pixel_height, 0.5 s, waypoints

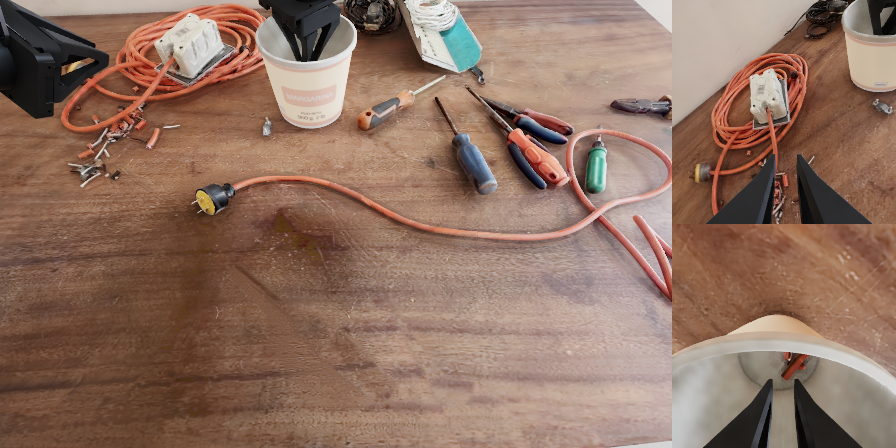R -41 260 430, -7 99 8, 70 -1 71, 16. L -275 198 333, 32 49 81, 78 35 -51, 16. Base. Camera 340, 0 87 50, 100 0 0

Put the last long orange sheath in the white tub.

R305041105499500498501 L099070122481480495501 B500500500
